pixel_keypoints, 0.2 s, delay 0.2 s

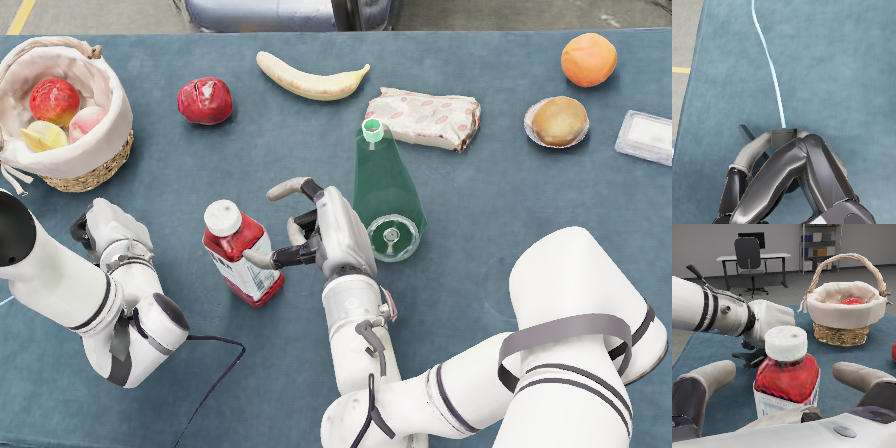R -81 2 843, -93 -11 35, 28 -83 49, 70, tips -9 84 131, -21 142 148, -25 71 85, -41 83 72, -57 78 64. L -321 71 990, -28 70 65, 1 -68 73, 25, tips 27 97 112, 54 118 137, 39 76 68, 54 84 58, 67 81 46. Camera 885, -14 -50 -85

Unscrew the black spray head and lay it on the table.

R528521500417551501441457499t500500500i500500500 L274494519266583505263599523t500500500i500500500
